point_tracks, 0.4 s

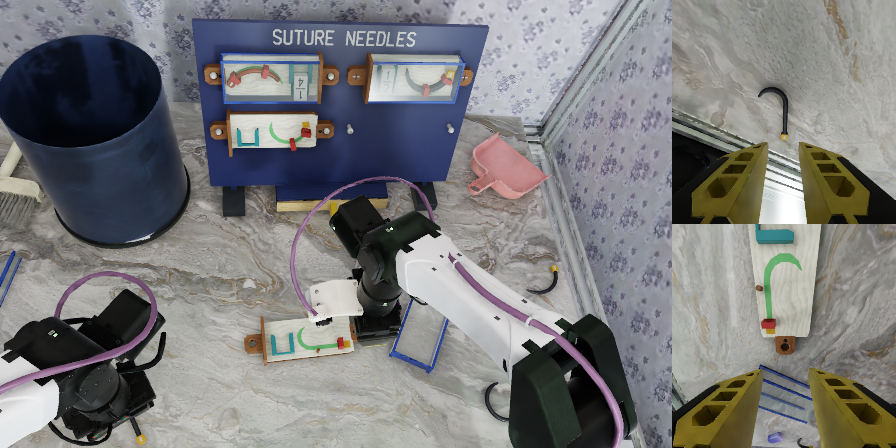R 48 146 821, -11 51 85, -15 -86 49, 44. L -289 255 718, -11 52 85, 82 -44 37, 28. Camera 841, 11 -51 -85
0: (381.3, 286.4, 0.719)
1: (371.0, 337.9, 0.805)
2: (363.5, 299.2, 0.837)
10: (98.1, 390.4, 0.616)
11: (139.4, 402.5, 0.727)
12: (105.2, 422.6, 0.710)

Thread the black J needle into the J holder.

10: (106.3, 392.4, 0.645)
11: (145.8, 403.8, 0.756)
12: (113.9, 422.0, 0.740)
